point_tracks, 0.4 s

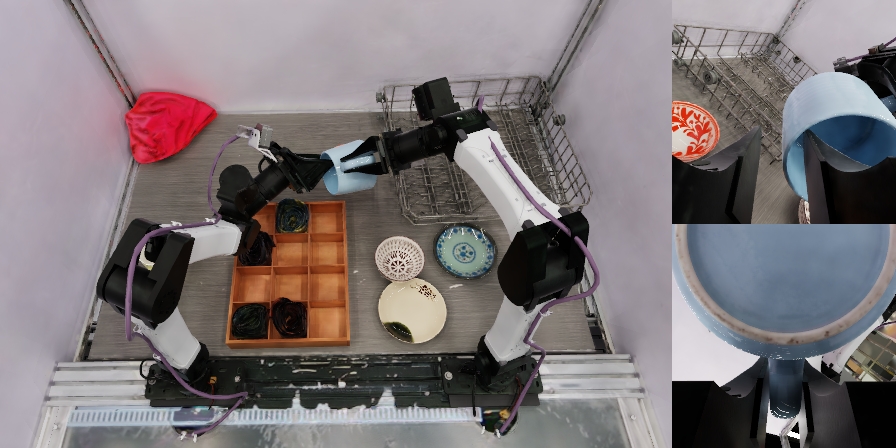R 28 -111 830, -83 21 51, 28 96 6, 17. L -29 -134 914, 73 -66 18, 48 31 -82, 30. Camera 965, -2 -49 -87
0: (408.7, 146.2, 0.769)
1: (348.0, 156.1, 0.829)
2: (353.4, 174.6, 0.831)
10: (278.7, 196.8, 0.892)
11: (327.6, 162.2, 0.894)
12: (316.7, 157.6, 0.935)

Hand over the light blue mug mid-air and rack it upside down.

0: (437.6, 125.3, 0.759)
1: (376.4, 129.3, 0.826)
2: (379.4, 139.1, 0.834)
10: (270.1, 211.4, 0.889)
11: (323.9, 185.7, 0.905)
12: (312.0, 177.9, 0.942)
